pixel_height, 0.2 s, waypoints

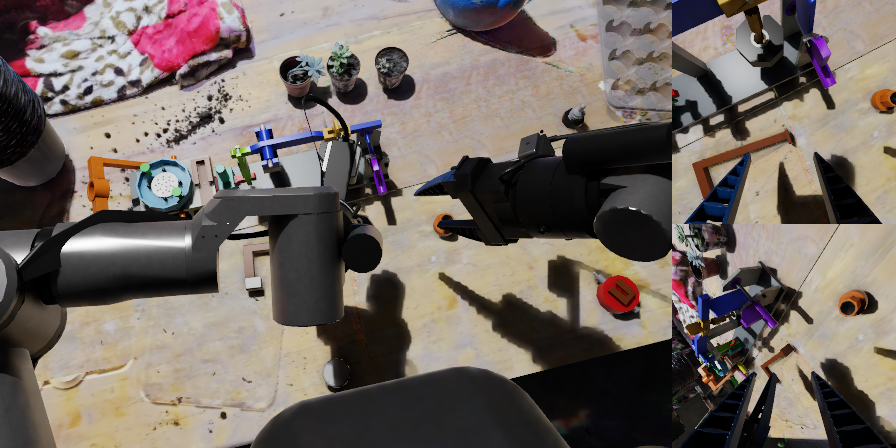R 129 697 247, -59 77 24, 59 61 -52, 55. L -2 743 234, 9 91 39, 98 -1 -18, 61. Camera 841, 0 95 31, 100 0 0

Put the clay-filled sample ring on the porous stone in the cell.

R434209145500500500499 L343263100477499504499
